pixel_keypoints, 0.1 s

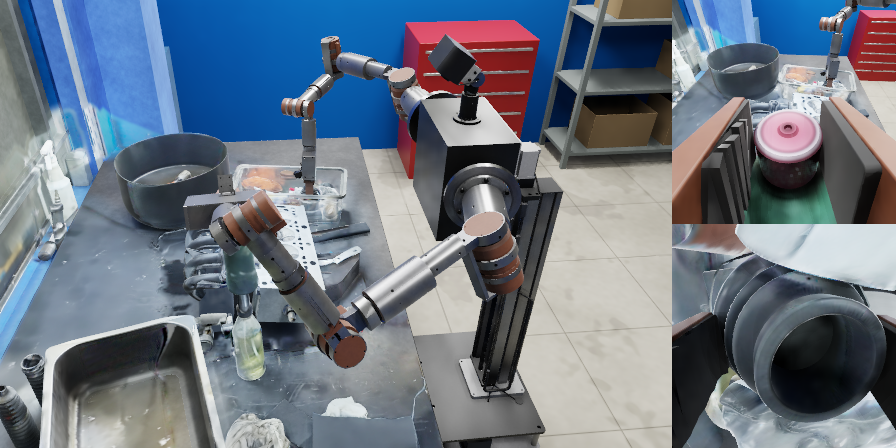R -91 -118 1987, 0 91 41, -1 -41 91, 58. L -212 -54 1130, -16 -26 95, 99 -10 13, 26. Camera 1107, 0 -83 -56

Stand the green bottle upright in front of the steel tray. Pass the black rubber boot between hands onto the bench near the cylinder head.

R474398498474450508474445489 L384508450391482454381483457
